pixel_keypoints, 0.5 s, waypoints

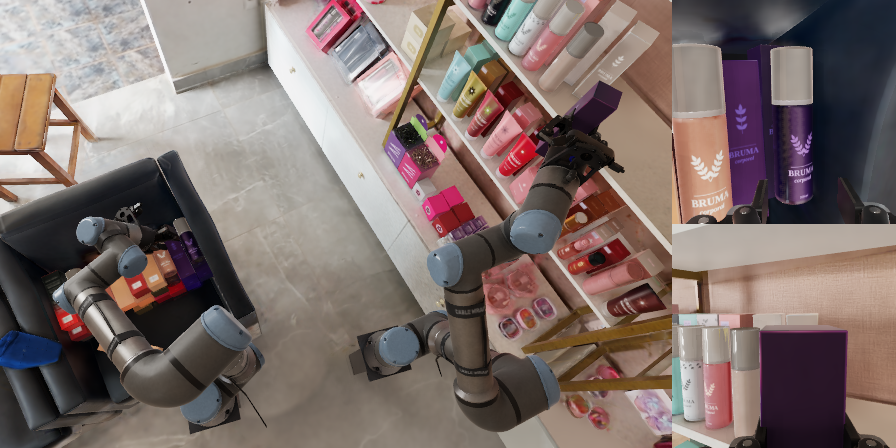R 508 -212 845, 52 -76 39, 84 53 -10, 48. L -548 61 1364, 30 14 94, 82 -55 -18, 52. Camera 1520, 12 -38 -92

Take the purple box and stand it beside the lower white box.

R757409472774345469785357472 L314524517349520515331539516
